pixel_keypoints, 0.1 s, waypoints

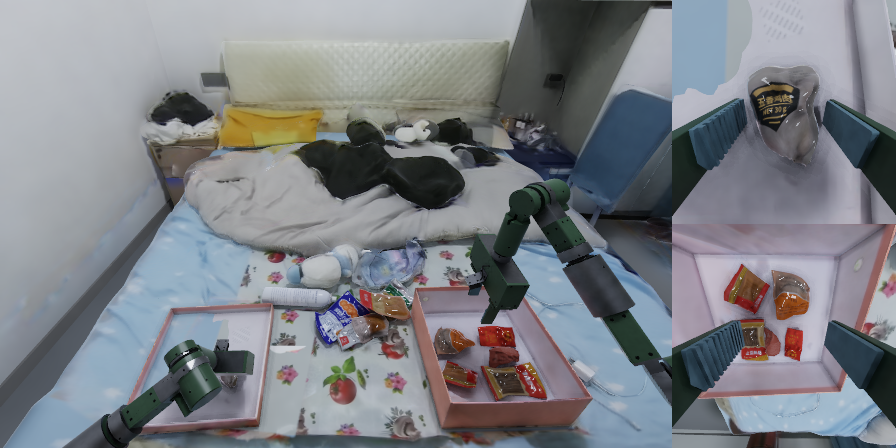R 338 188 746, -1 80 60, -2 -60 80, 75. L -261 352 782, -1 48 88, 100 -1 2, 71. Base. Camera 786, 0 -81 -59

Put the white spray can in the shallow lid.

R659565501651644504637599497 L375687483411703477378695490 B500500500
